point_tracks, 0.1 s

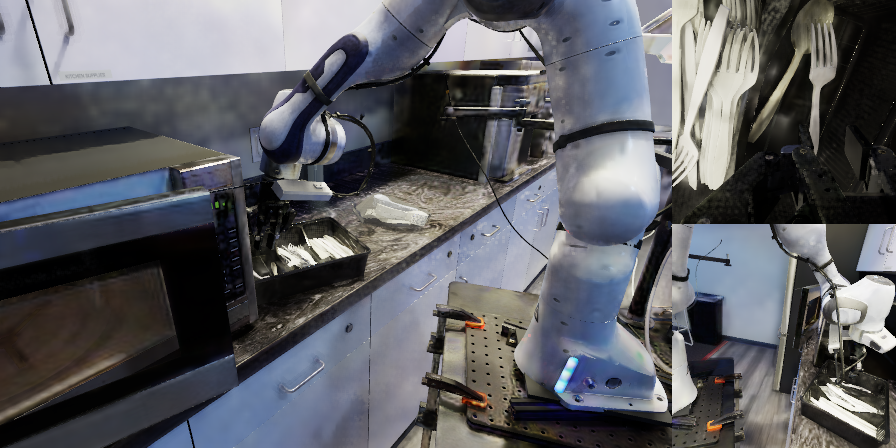R -167 48 892, -25 92 30, -71 4 -71, 30. Camera 497, -1 -91 -41
0: (274.3, 195.7, 0.856)
1: (272.9, 243.7, 0.910)
2: (254.7, 245.4, 0.874)

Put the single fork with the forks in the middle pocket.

0: (274.3, 196.8, 0.856)
1: (273.1, 244.8, 0.910)
2: (254.9, 246.6, 0.874)
